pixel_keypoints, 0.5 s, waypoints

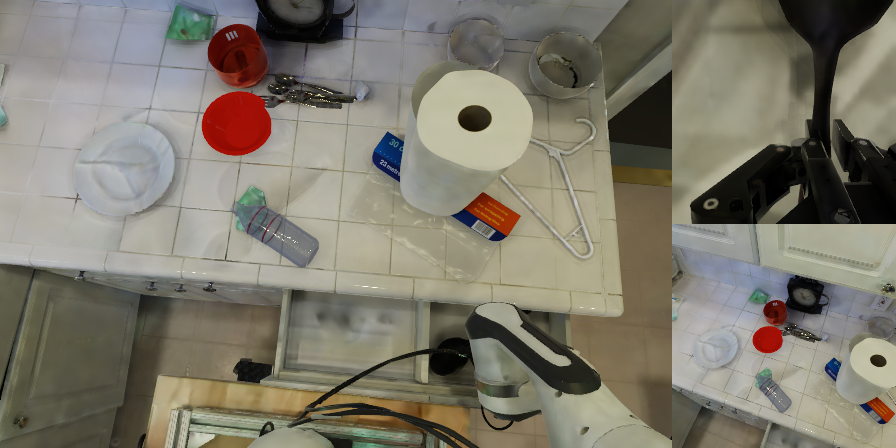R 354 239 977, -4 -2 100, -51 -86 -4, 16. Camera 860, 0 -26 -97

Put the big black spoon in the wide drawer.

R674679512654662510649652511
